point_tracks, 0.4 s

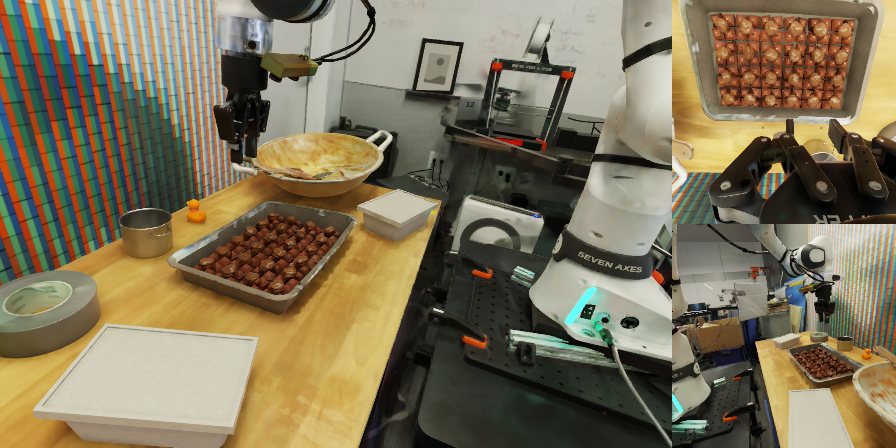R -166 -126 670, -11 90 43, -33 38 -87, 40. Camera 417, 11 -89 -44
0: (244.6, 84.4, 0.619)
1: (252.9, 151.0, 0.696)
2: (234.9, 158.1, 0.644)

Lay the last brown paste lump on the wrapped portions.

0: (240.4, 87.3, 0.624)
1: (249.8, 153.1, 0.702)
2: (231.0, 160.2, 0.651)
